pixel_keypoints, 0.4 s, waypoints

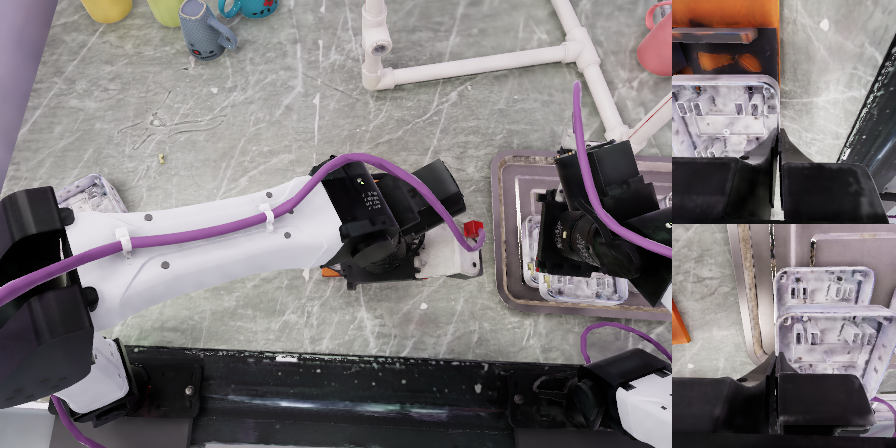R 278 42 648, 6 -5 100, 100 8 -5, 2. L 41 57 647, 25 27 93, 2 96 -29, 2. Camera 706, -2 -34 -94

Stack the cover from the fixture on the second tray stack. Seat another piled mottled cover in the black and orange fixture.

R746566500699547500712547500 L514532497539575494540556492
